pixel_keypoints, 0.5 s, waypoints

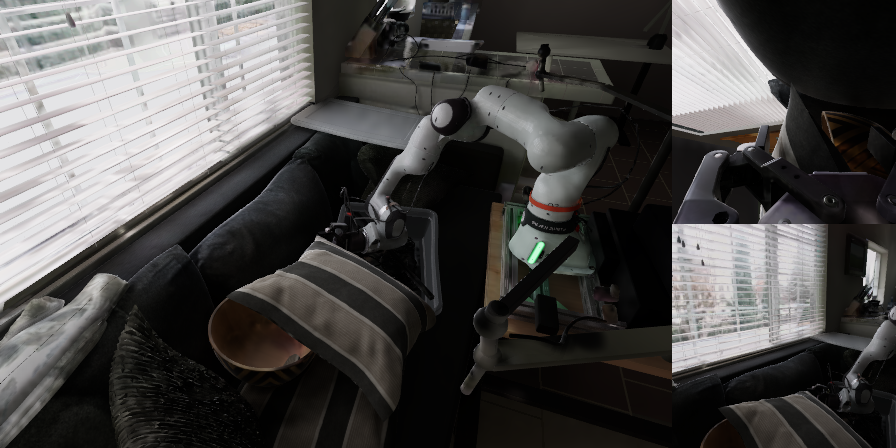R -61 77 1326, -89 10 -44, -5 94 33, 88. Camera 1080, 0 -81 -59

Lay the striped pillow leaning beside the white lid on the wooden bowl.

R517528495489512489484550494
